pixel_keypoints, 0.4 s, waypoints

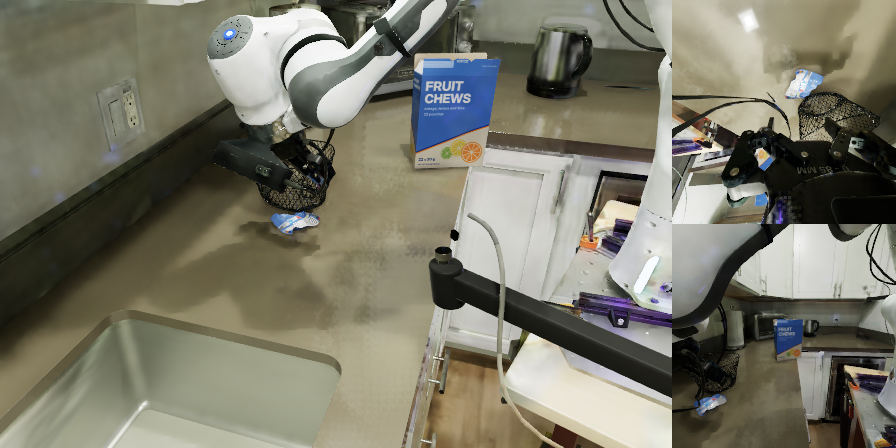R -57 -79 974, 23 47 85, -82 -38 43, 88. Camera 540, 0 -86 -52

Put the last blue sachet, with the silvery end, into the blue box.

R430414555474497527434464545
